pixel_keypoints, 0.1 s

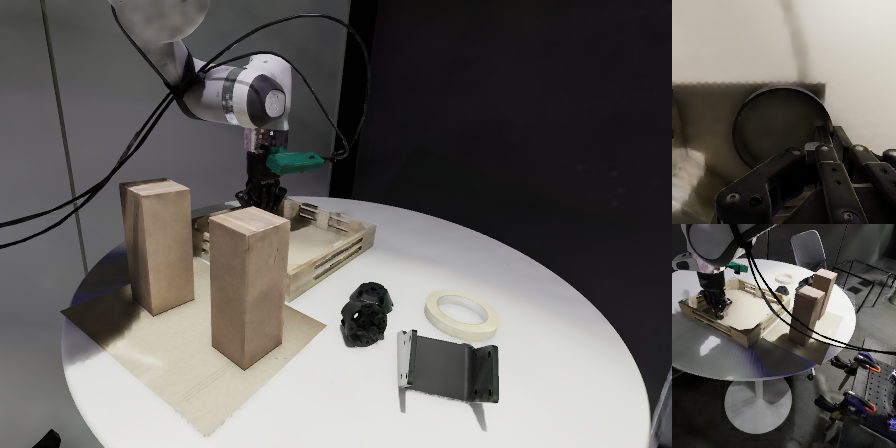R -170 2 762, -14 93 35, -59 21 -78, 6. Camera 313, 12 -93 -36

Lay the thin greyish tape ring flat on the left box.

R429425498430501495423504503
